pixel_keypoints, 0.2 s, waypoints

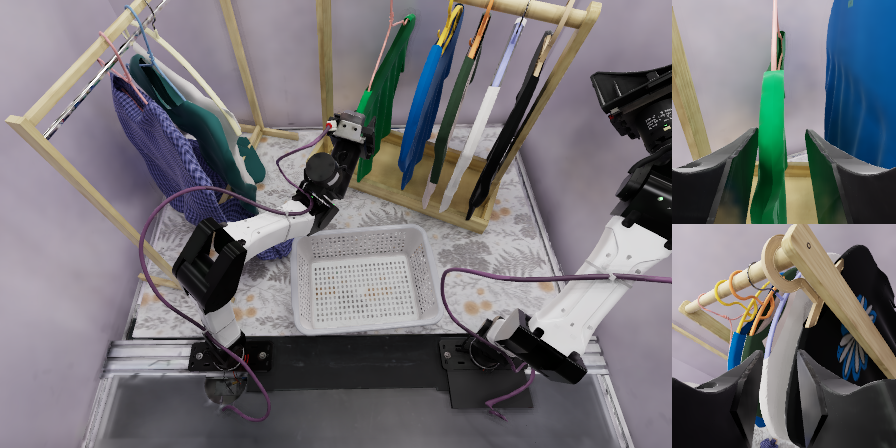R 414 -217 564, -1 -89 45, 77 28 57, 29. L 61 -235 816, 35 -93 13, 93 32 -20, 40. Camera 943, -2 -52 -86

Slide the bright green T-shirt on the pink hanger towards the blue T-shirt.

R799382499763275498776301502 L510396497541327497518318495
